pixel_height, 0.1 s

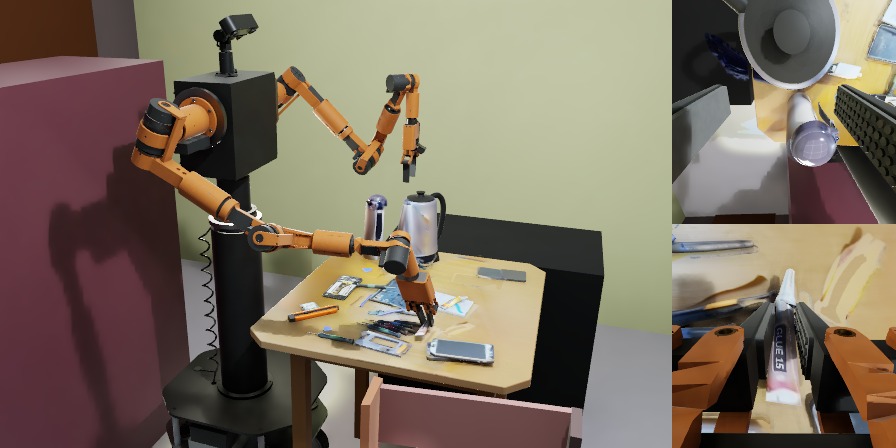R 249 854 1567, 29 88 38, 89 -10 -45, 15. L 248 607 2105, -1 100 -2, -34 -2 -94, 73. Camera 890, 0 34 94, 100 0 0

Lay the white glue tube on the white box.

R428308070499505499496 L409179283
